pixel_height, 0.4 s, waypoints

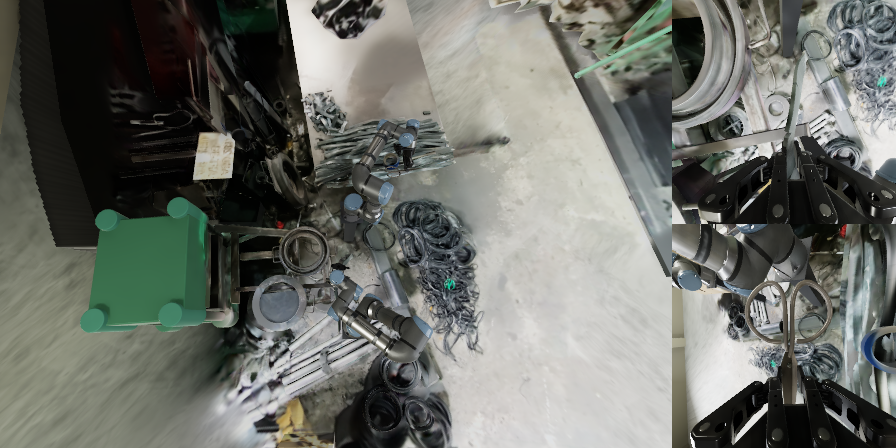R 457 1898 956, 2 86 -51, -18 51 84, 27. L 5 2004 232, 1 100 0, 99 0 -15, 15. Camera 2182, 0 96 29, 100 0 0

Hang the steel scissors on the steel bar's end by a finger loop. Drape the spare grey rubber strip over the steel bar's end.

R406169284500500500474 L337283173500500500485
